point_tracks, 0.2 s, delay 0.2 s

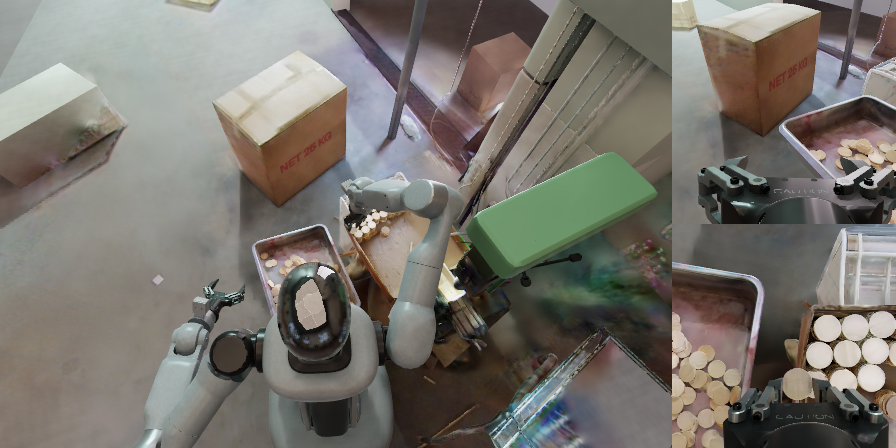R 68 19 1476, -6 44 90, 87 -42 27, 33. L -379 211 1315, 16 -44 89, 98 16 -10, 101. Camera 2044, -1 -46 -89
0: (356.0, 215.2, 1.368)
1: (347.1, 231.5, 1.469)
2: (358.3, 225.9, 1.483)
10: (217.0, 302.6, 1.209)
11: (247.8, 284.9, 1.309)
12: (216.2, 278.9, 1.321)

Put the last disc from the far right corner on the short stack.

0: (369.7, 216.0, 1.364)
1: (360.7, 232.9, 1.464)
2: (370.4, 227.7, 1.477)
